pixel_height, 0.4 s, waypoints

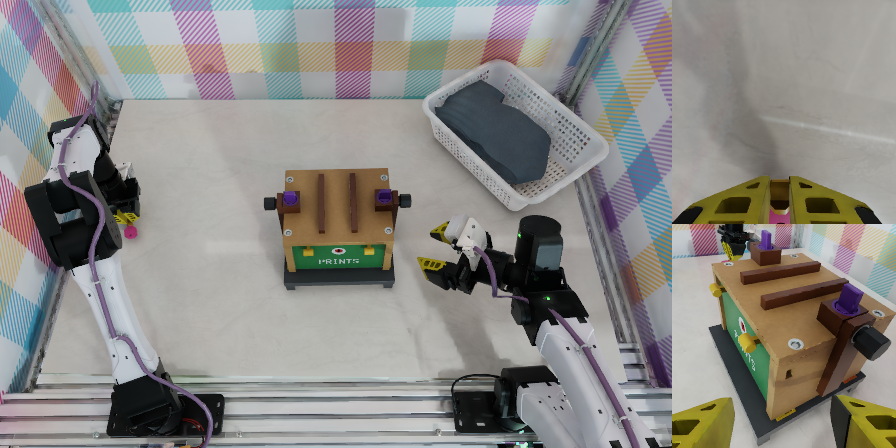R 151 769 396, -81 31 49, 48 -12 87, 48. L -462 941 563, 4 99 -14, 97 -1 23, 9. Camera 967, -1 87 50, 100 1 0

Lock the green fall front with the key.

R353263195518506456500 L163229100513472450491
